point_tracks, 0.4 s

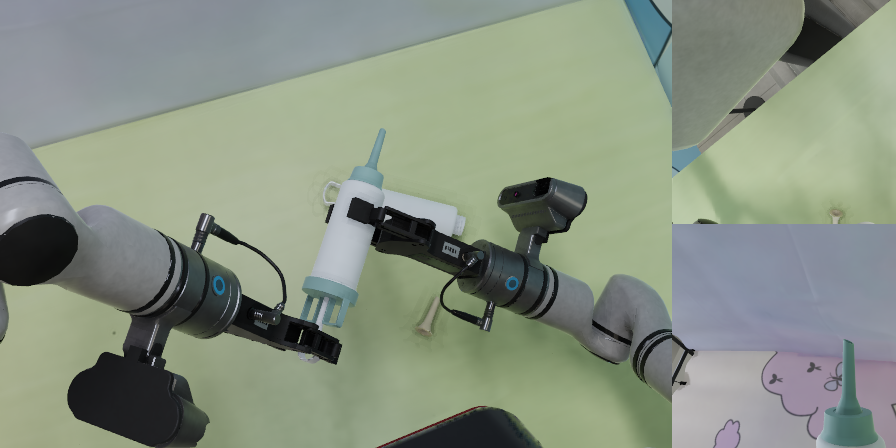R 15 -8 774, -87 -35 -36, -41 10 90, 41. L -30 105 732, 46 34 82, -84 -13 52, 48. Camera 1007, 0 -28 -96
0: (457.8, 259.3, 0.817)
1: (367.3, 211.5, 0.747)
2: (338.6, 219.1, 0.802)
10: (224.5, 308.0, 0.633)
11: (271.3, 336.0, 0.749)
12: (334.8, 351.9, 0.714)

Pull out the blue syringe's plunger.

0: (457.3, 258.9, 0.819)
1: (356.3, 213.9, 0.769)
2: (347.2, 216.4, 0.787)
10: (229.8, 309.3, 0.641)
11: (275.3, 336.2, 0.757)
12: (338.6, 352.2, 0.722)
